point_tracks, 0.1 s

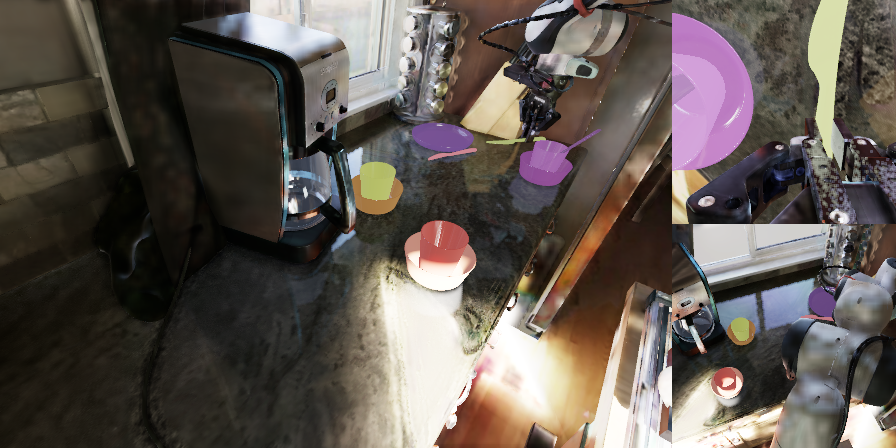R 530 -241 953, -5 80 59, -21 -59 78, 15. Camera 442, 2 -79 -61
0: (545.8, 92.0, 0.882)
1: (532.0, 139.3, 0.939)
2: (523.8, 134.3, 0.966)

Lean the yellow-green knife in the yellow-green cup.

0: (545.4, 91.8, 0.883)
1: (529.7, 137.8, 0.947)
2: (525.0, 134.9, 0.963)
